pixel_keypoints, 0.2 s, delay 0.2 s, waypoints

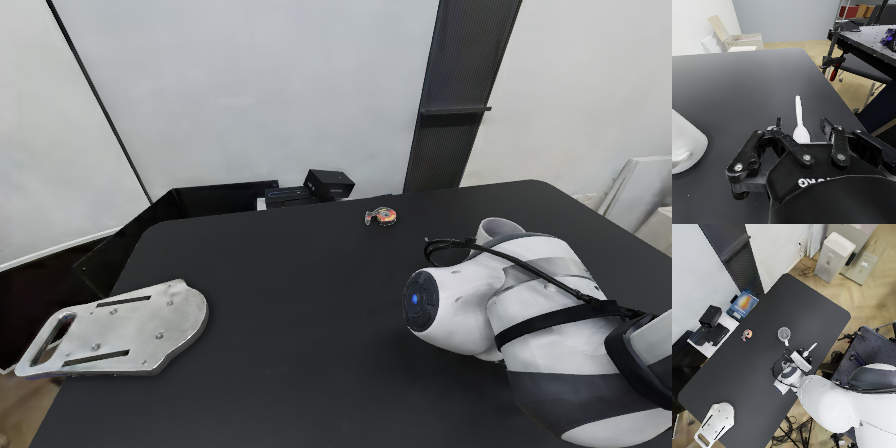R 384 211 440, 85 36 39, 9 63 -77, 69. Camera 473, 1 -78 -63

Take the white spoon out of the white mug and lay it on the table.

R704630357719613405780716346
